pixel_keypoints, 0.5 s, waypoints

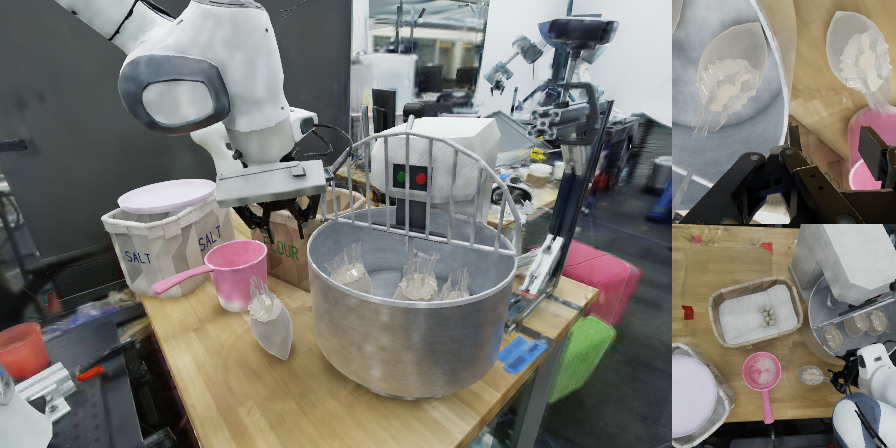R -86 18 577, 8 74 67, -99 16 -5, 47. Camera 508, -4 -91 -40

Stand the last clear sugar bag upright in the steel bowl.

R420506616444577597406594554
